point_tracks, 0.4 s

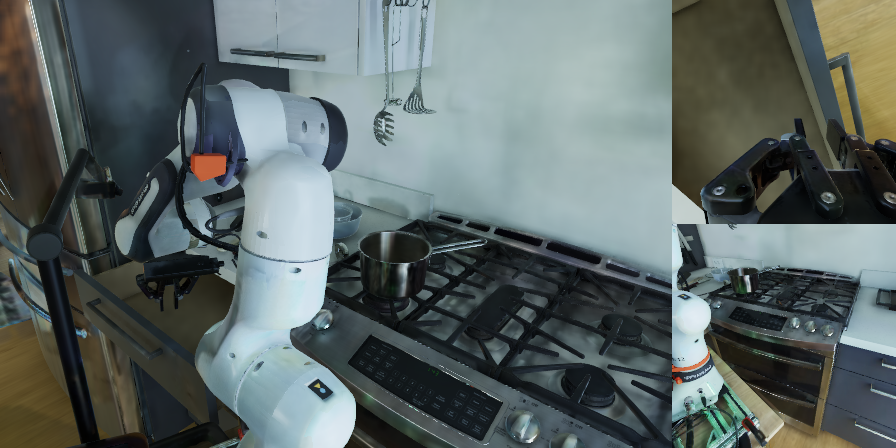R -392 187 1107, -17 85 50, -89 9 -45, 28. Camera 645, 0 -91 -41
0: (168.1, 262.3, 1.048)
1: (179.2, 302.2, 1.118)
2: (157.9, 305.5, 1.097)

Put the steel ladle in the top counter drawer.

0: (199.7, 250.6, 1.068)
1: (213.6, 291.6, 1.134)
2: (192.9, 291.5, 1.128)
